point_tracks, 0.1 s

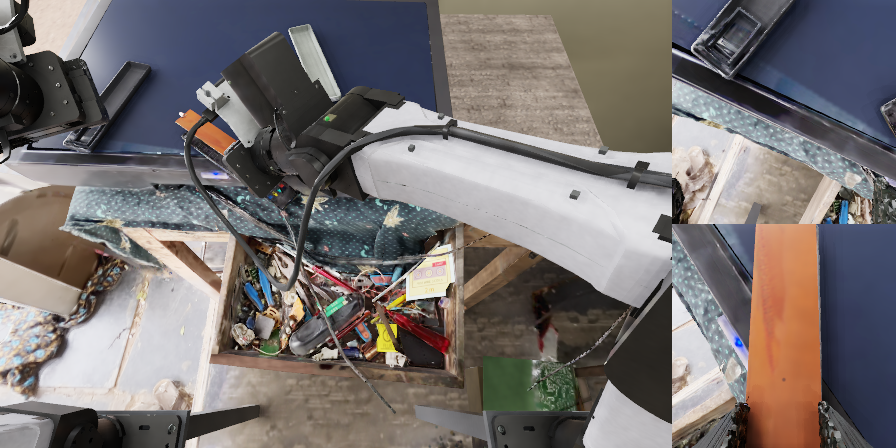R -128 -95 492, -58 -8 81, 60 -72 35, 30. L -315 -119 402, -18 -6 98, 93 -33 15, 79. Camera 554, -1 -44 -90
0: (284.7, 149.8, 0.395)
1: (233.9, 169.3, 0.483)
2: (258.1, 146.4, 0.501)
10: (-19.6, 87.7, 0.285)
11: (109.4, 109.3, 0.410)
12: (19.7, 134.0, 0.395)

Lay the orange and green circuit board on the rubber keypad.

0: (288.9, 159.1, 0.407)
1: (242.9, 177.5, 0.499)
2: (263.4, 157.8, 0.514)
10: (-19.4, 87.7, 0.285)
11: (109.9, 109.3, 0.410)
12: (19.4, 134.1, 0.395)
